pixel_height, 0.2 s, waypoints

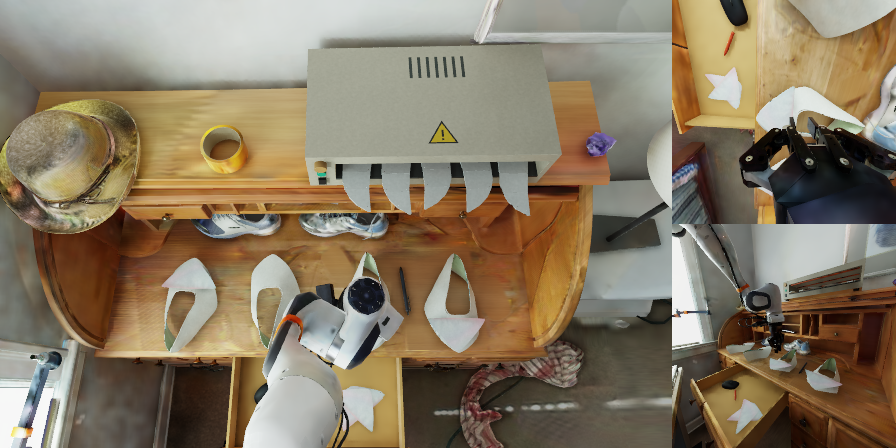R 38 1182 189, 0 100 7, -11 -7 99, 30. Camera 1435, -2 94 34, 100 2 0

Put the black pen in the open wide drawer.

R372306246497470500501
